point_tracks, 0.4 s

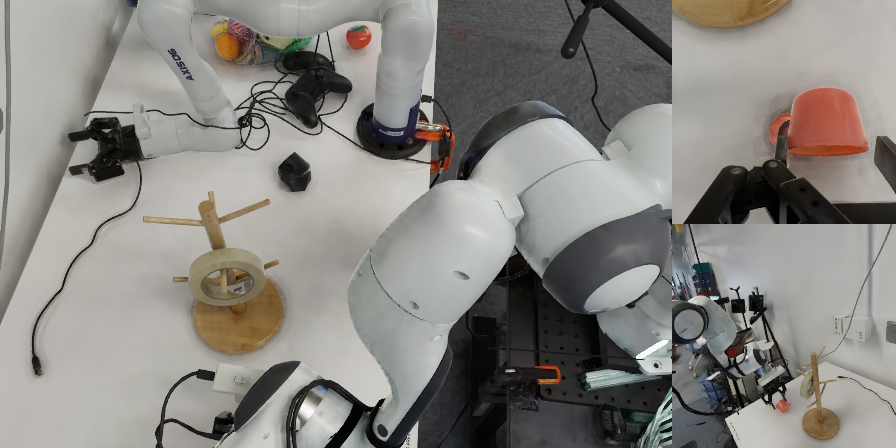R -116 318 1020, -5 11 99, 98 18 3, 64. Camera 1066, 0 -53 -85
0: (258.9, 437.7, 0.901)
1: (238.3, 416.2, 1.019)
2: (289.9, 425.1, 1.021)

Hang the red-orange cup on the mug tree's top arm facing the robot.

0: (257.2, 439.3, 0.904)
1: (251.0, 420.0, 1.023)
2: (272.9, 423.7, 1.024)
